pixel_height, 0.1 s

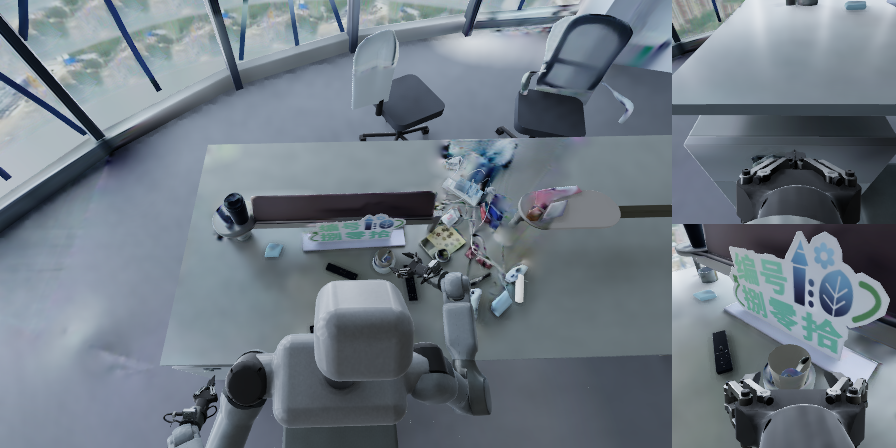R 256 1323 570, -57 60 57, 71 0 71, 89. L -511 1501 126, -2 65 76, 100 0 2, 0. Camera 1701, 0 87 49, 100 0 0

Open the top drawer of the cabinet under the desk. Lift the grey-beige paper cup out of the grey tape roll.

R393260364502500502500 L217370191498501500500
